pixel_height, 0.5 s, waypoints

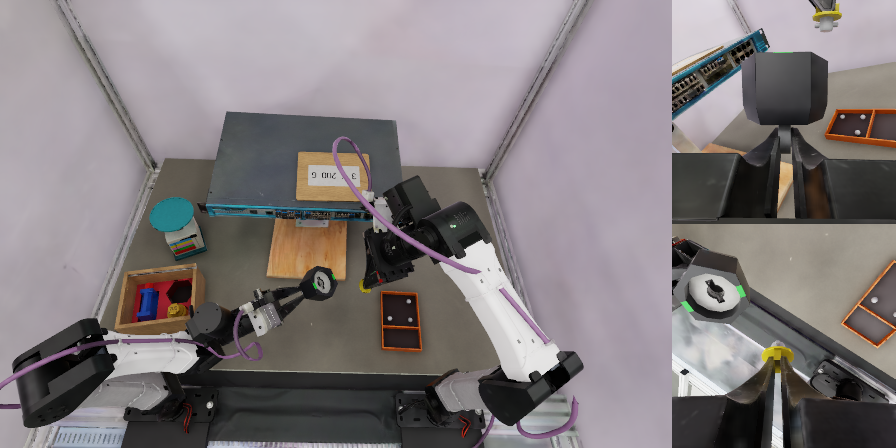R 81 662 325, -48 86 18, 84 39 39, 5. L -42 733 336, 90 -24 38, 44 40 -80, 9. Camera 964, 2 82 57, 100 -3 0

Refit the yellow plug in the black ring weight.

R336273315505473509495 L307289232499500500491
